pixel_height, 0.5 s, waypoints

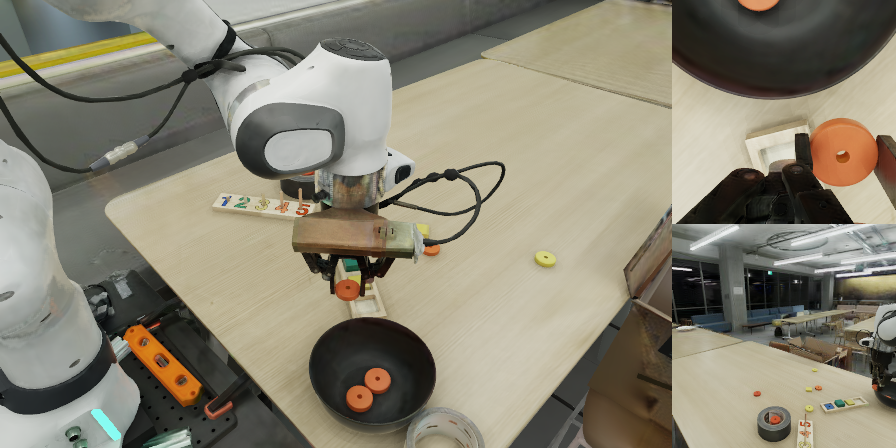R 19 493 496, 1 100 0, -100 1 9, 36. Camera 602, 0 61 79, 100 0 0

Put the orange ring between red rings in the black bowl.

R381361055499506501464
